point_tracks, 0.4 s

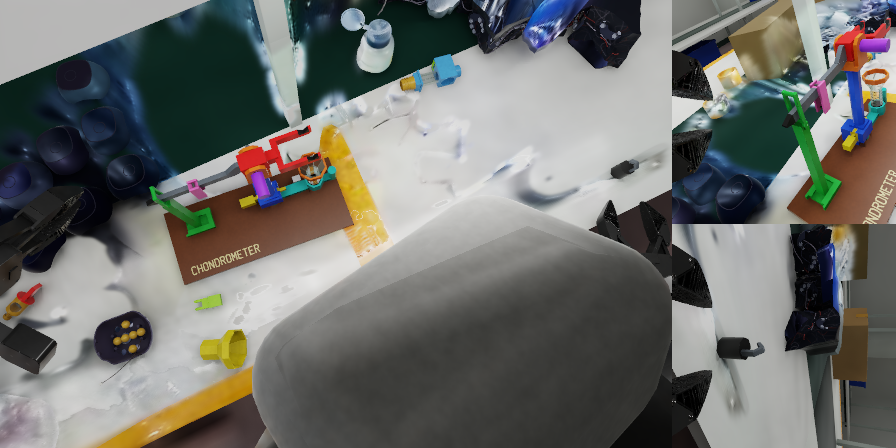R 563 -38 860, 5 -89 45, 100 5 -2, 58. L -368 -35 622, 33 -60 73, -51 54 67, 26. Camera 873, 0 -20 -98
0: (642.0, 261.9, 0.806)
1: (605.6, 203.5, 0.861)
2: (646.4, 205.4, 0.859)
10: (-1.7, 254.9, 0.534)
11: (71.9, 208.7, 0.638)
12: (75.7, 189.7, 0.607)

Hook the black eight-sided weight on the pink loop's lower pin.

0: (643.9, 255.4, 0.812)
1: (609.5, 197.1, 0.866)
2: (650.0, 200.2, 0.864)
10: (-1.7, 254.9, 0.534)
11: (71.9, 208.9, 0.638)
12: (75.8, 189.5, 0.607)
